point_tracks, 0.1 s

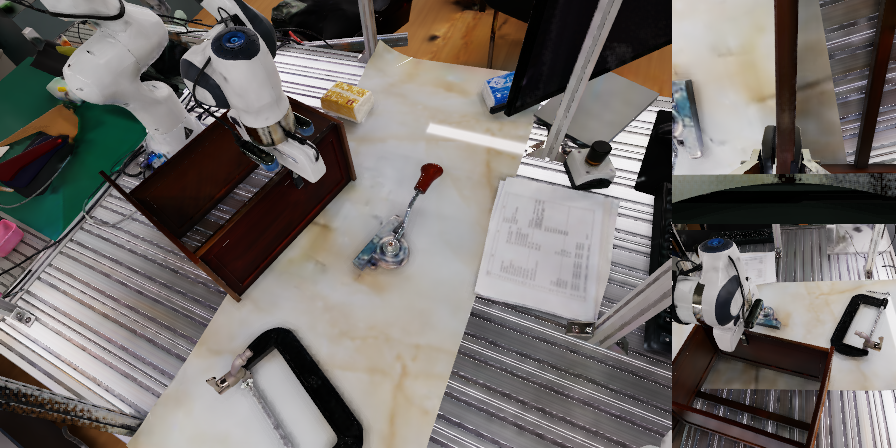R -87 -95 841, 19 52 84, -73 -49 47, 12. Camera 795, -19 -52 -84
0: (277.4, 140.0, 0.741)
1: (300.2, 182.7, 0.833)
2: (289.9, 176.0, 0.848)

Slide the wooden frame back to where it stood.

0: (287.8, 139.6, 0.733)
1: (307.4, 181.2, 0.829)
2: (300.7, 177.0, 0.839)
